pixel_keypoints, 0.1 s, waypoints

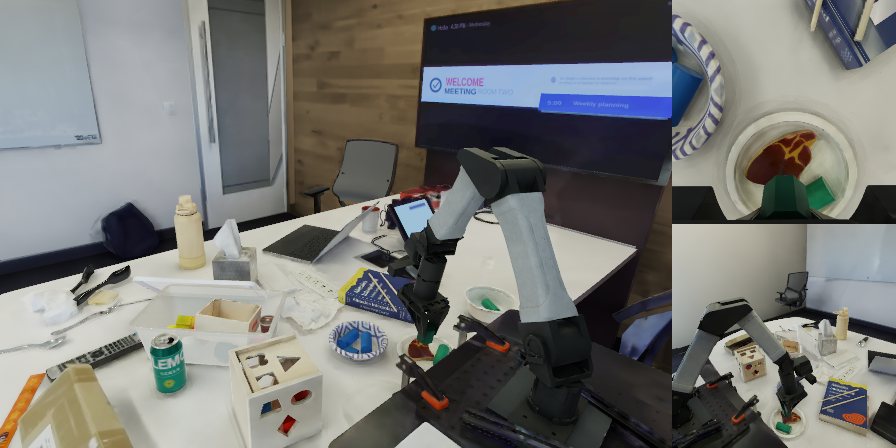R 226 265 948, -11 87 47, 87 -14 47, 35. Camera 642, 3 -94 -34

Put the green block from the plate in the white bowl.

R623566540608622554615620533
